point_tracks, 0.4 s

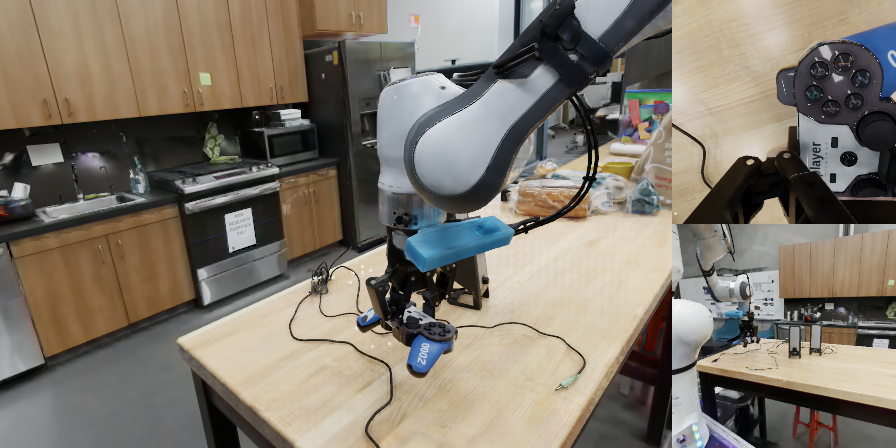R 113 150 604, 8 95 31, -89 20 -40, 51. Camera 413, -8 -95 -30
0: (412.5, 250.9, 0.566)
1: (433.6, 320.5, 0.618)
2: (393.4, 335.5, 0.589)

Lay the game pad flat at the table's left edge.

0: (361.0, 263.7, 0.570)
1: (375.4, 336.8, 0.612)
2: (356.9, 343.5, 0.599)
